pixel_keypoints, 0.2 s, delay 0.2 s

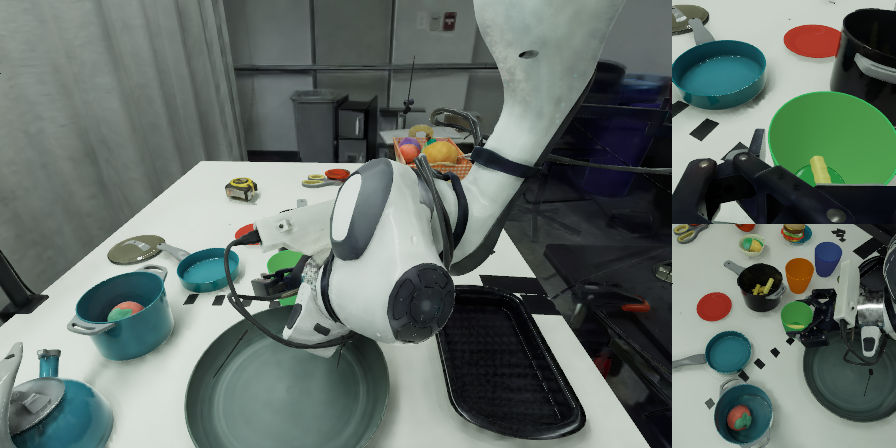R -80 79 598, -45 4 89, 86 -26 44, 87. Camera 420, -1 -87 -49

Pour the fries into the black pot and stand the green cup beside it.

R501573360431582378497547393
